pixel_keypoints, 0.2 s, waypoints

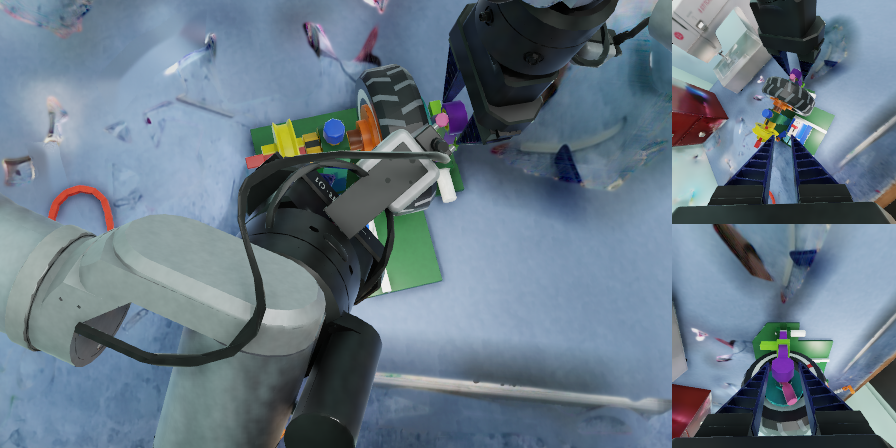R 122 -106 789, -13 29 95, 25 93 -25, 45. L 4 -26 665, 23 -39 89, 66 74 15, 25. Camera 858, 3 -27 -96

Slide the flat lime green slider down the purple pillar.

R689247519620268515645396511 L466543500524487501485421500
